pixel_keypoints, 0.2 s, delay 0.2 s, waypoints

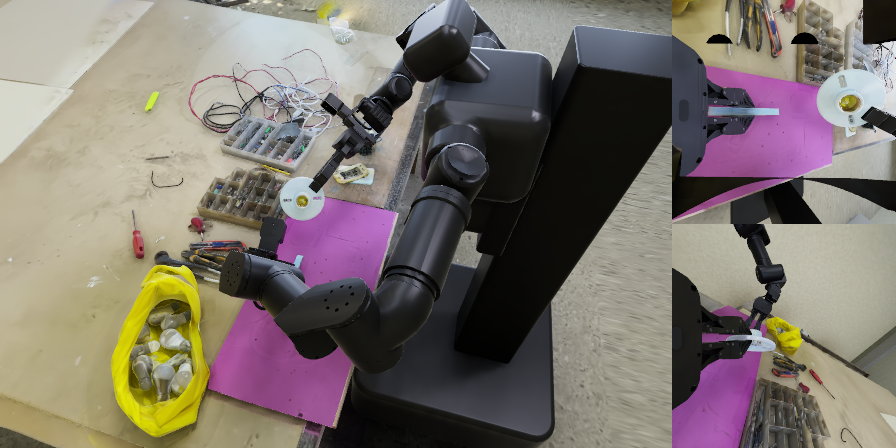R -54 -96 1158, -59 78 -21, -30 3 95, 9. L -115 132 1123, 14 20 97, 96 22 -19, 15. Camera 995, 0 -66 -75

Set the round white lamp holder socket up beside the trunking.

R506392499479444503478445495 L442579509458587510451584507
